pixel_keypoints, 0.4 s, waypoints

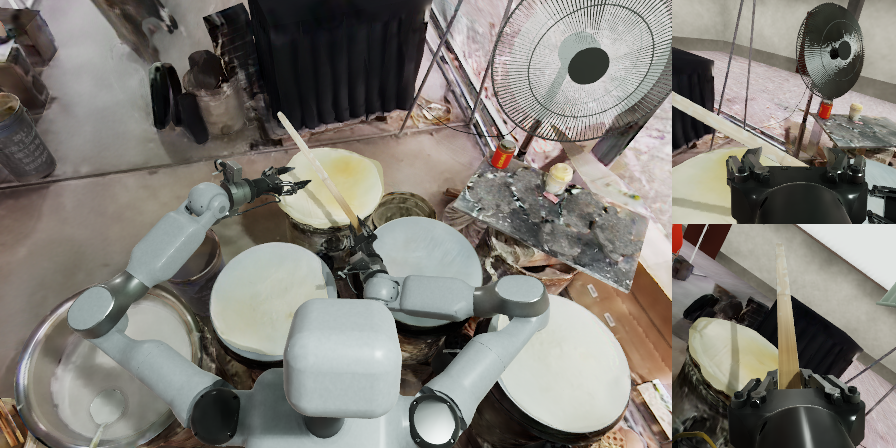R 60 -14 1323, -21 -68 70, 76 -57 -32, 26. L -103 -145 1222, 75 -30 59, 65 51 -57, 81. Camera 2014, -1 -55 -83

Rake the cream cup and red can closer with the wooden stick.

R528534500516497497521491503 L418432491465447481453408481
